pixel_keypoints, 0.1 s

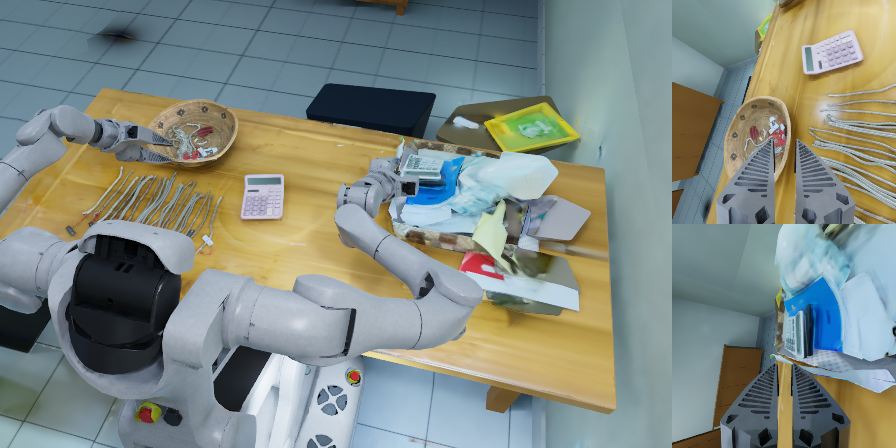R 165 -154 1382, 34 -31 89, -1 94 34, 22. L -478 -204 1432, 42 7 90, 1 100 -8, 35. Camera 1150, -1 -60 -80

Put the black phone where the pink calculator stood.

R558444498568420500568438498 L300379500332409500333377500
